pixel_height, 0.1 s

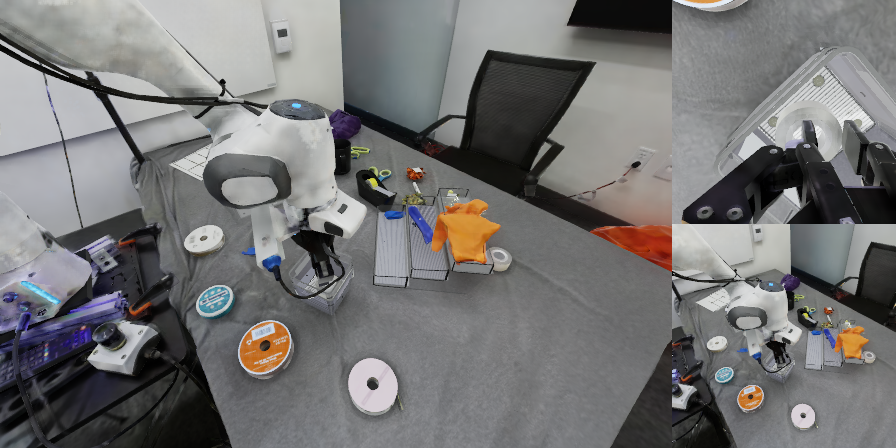R -56 468 354, -1 100 0, -27 0 96, 27. Camera 537, -4 68 74, 100 6 0

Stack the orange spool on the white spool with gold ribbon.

R320267095500500500501
